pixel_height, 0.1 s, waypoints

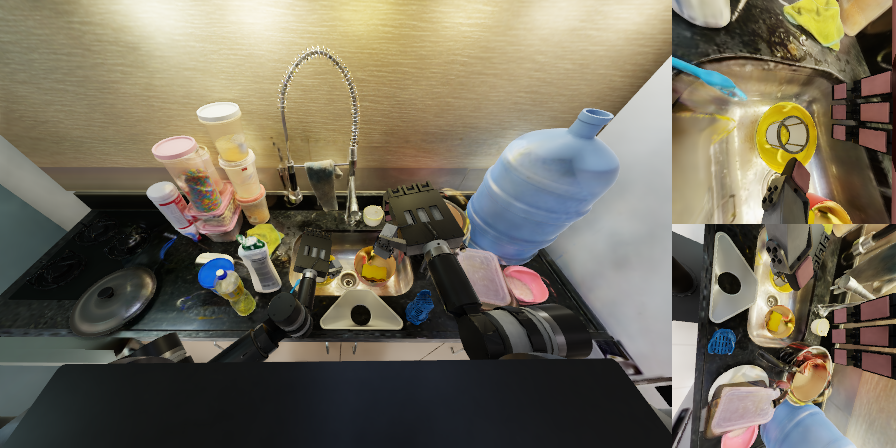R 146 447 360, -73 48 49, 64 20 74, 79, tips -28 90 163, -5 173 197, -11 196 172, -9 215 142. L -54 732 461, 70 57 43, 61 -16 -78, 84, tips -26 -96 159, -4 -185 191, -9 -206 164, -10 -224 134. Base. Camera 724, 0 74 67, 100 0 0

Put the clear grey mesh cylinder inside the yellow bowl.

R392236277500500500499t501500500i499500500m500500500 L320254060497501501499t500500499i501499501m500500500r500500500 B500500500
